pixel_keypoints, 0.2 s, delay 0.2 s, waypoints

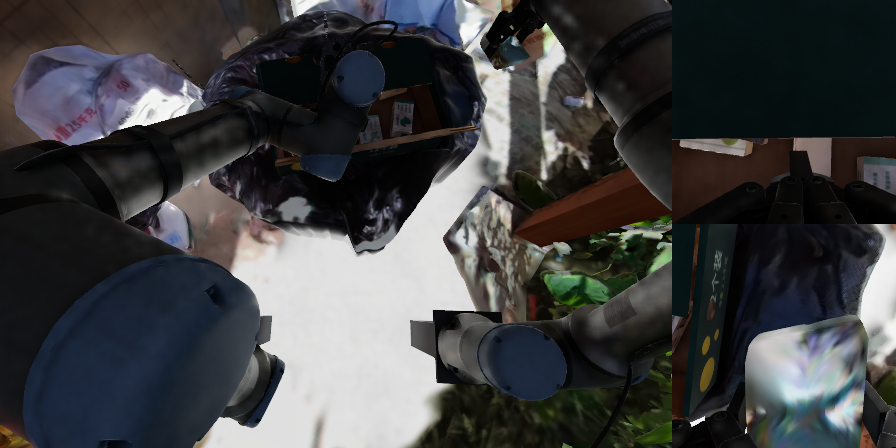R 377 -399 691, -8 27 96, 90 -40 18, 72. L -8 -285 740, -14 -24 96, 97 -20 9, 0. Camera 1202, -2 -27 -96

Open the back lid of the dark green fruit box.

R703161500655244506674234495 L502314516502325514491327514
